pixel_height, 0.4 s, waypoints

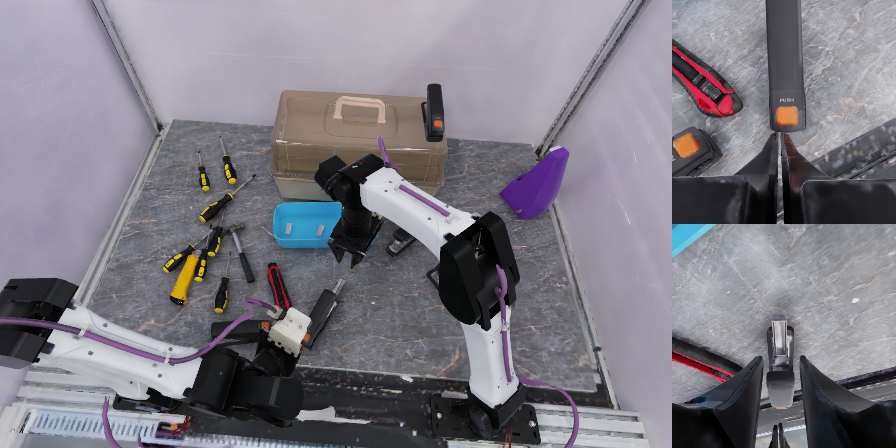R 37 751 410, 5 100 7, 87 -1 -49, 28. L -68 774 236, 43 48 77, 86 4 -51, 0. Camera 854, 1 83 55, 100 -1 0

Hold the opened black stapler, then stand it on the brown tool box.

R348258103500500500499 L299339097502499495500
